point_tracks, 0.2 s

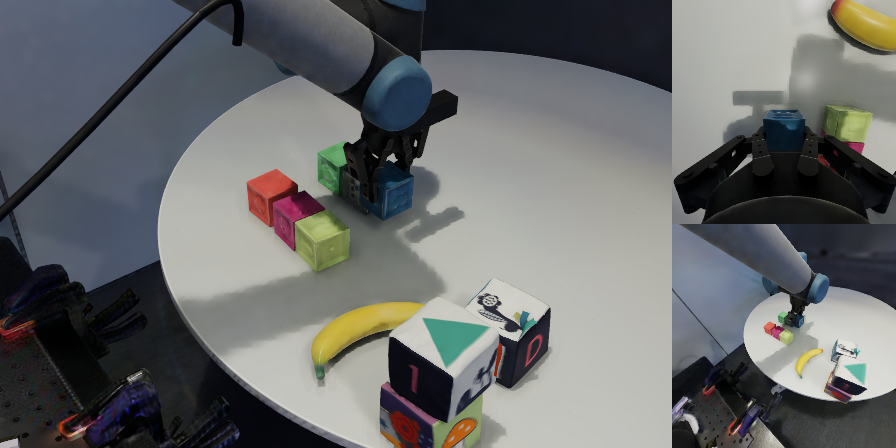R 70 -57 1122, 1 79 62, -79 39 -48, 45. Camera 719, 0 -79 -62
0: (389.2, 108.5, 1.048)
1: (403.5, 175.2, 1.138)
2: (368.2, 192.1, 1.107)

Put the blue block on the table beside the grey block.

0: (395.5, 112.1, 1.057)
1: (398.8, 183.1, 1.137)
2: (384.9, 189.7, 1.125)
